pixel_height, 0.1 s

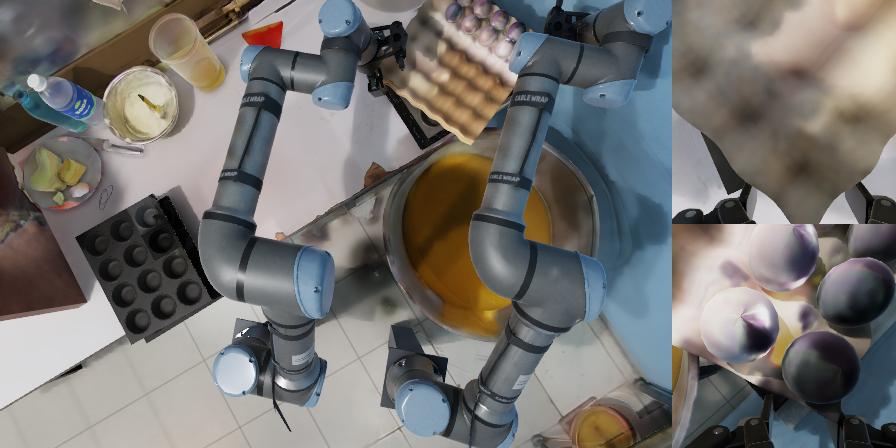R 410 1068 489, -22 95 22, 18 -18 97, 43. L 20 1075 452, 26 96 3, 12 0 -99, 71. Camera 1256, -8 99 8, 100 8 0

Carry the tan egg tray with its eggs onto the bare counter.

R543053190500500500501 L381076181500500500501
